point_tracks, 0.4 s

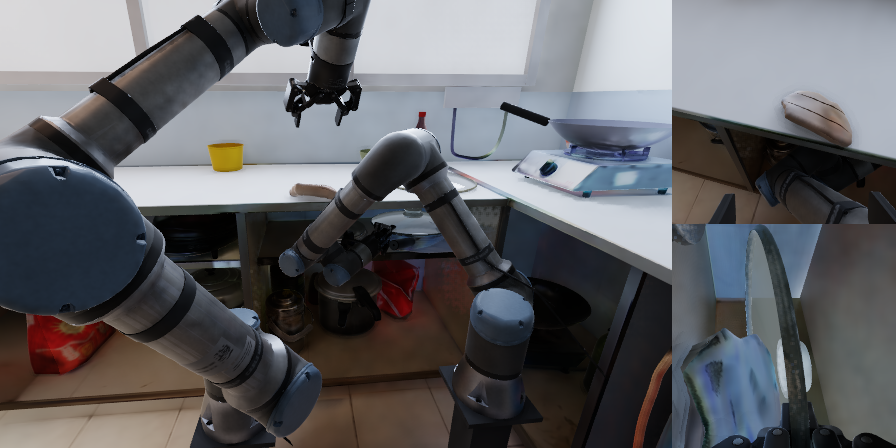R 201 18 1208, 67 -45 59, -15 -86 -48, 11. L -41 -215 727, -22 51 83, 94 -12 32, 88. Camera 935, 0 -94 -35
0: (371.9, 245.3, 1.137)
1: (392.6, 232.8, 1.216)
2: (392.0, 225.4, 1.201)
10: (328.3, 75.5, 0.627)
11: (340.4, 123.6, 0.744)
12: (292.5, 124.8, 0.709)

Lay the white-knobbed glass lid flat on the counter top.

0: (374.1, 238.6, 1.131)
1: (393.6, 219.9, 1.198)
2: (392.7, 215.5, 1.187)
10: (328.2, 75.5, 0.627)
11: (340.4, 123.6, 0.744)
12: (292.5, 124.9, 0.710)
